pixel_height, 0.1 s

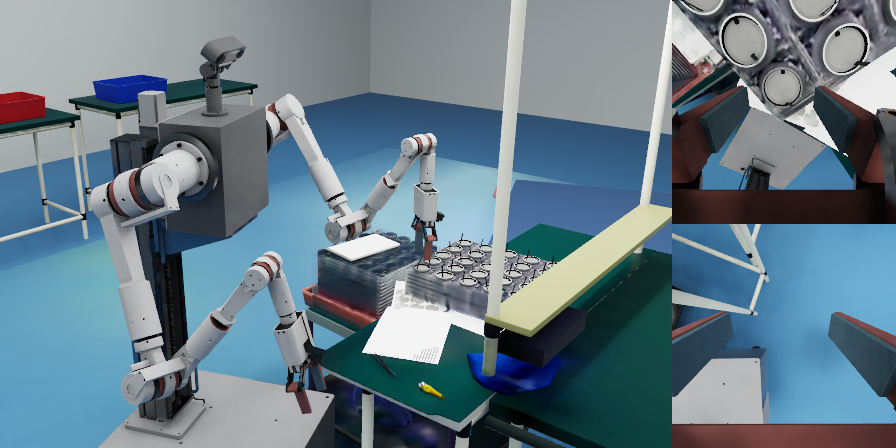R -44 874 1313, 27 96 -8, -33 2 -94, 78. L 244 777 1895, 0 100 0, 25 0 -97, 59. Base. Camera 902, 0 34 94, 100 0 0

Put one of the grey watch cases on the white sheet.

R315401028500500500500 L423255119499500500499 B500500500
